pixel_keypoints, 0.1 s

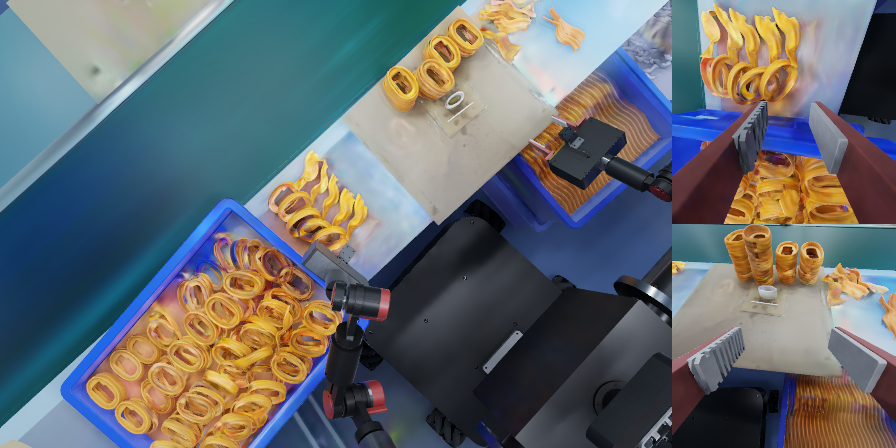R 481 -211 1404, -57 -49 66, 68 -74 3, 70. L -3 80 1363, -2 -17 99, 78 61 12, 32. Camera 1530, 0 -4 -100

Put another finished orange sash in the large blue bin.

R752395498695384499721341499 L515548532522540529502520528
